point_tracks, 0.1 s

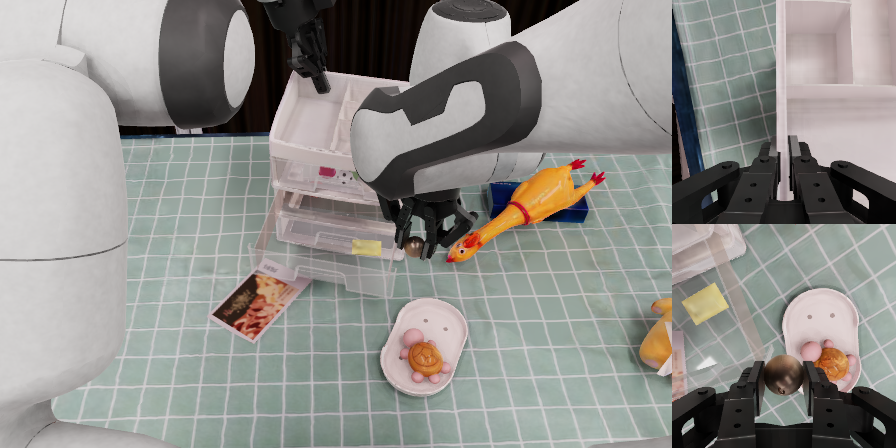R 104 22 829, -6 68 73, 85 42 -32, 26. L -23 -227 1003, 33 71 63, -22 70 -68, 5. Camera 795, 1 -69 -72
0: (431.4, 173.6, 0.741)
1: (400.3, 233.6, 0.836)
2: (431.9, 248.9, 0.821)
10: (293.7, 10.3, 0.928)
11: (319.7, 84.5, 0.994)
12: (323.3, 75.9, 1.011)

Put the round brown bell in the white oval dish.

0: (455.7, 182.9, 0.743)
1: (433.1, 245.4, 0.835)
2: (445.8, 253.5, 0.827)
10: (293.8, 10.5, 0.928)
11: (320.1, 83.8, 0.996)
12: (323.1, 76.8, 1.010)
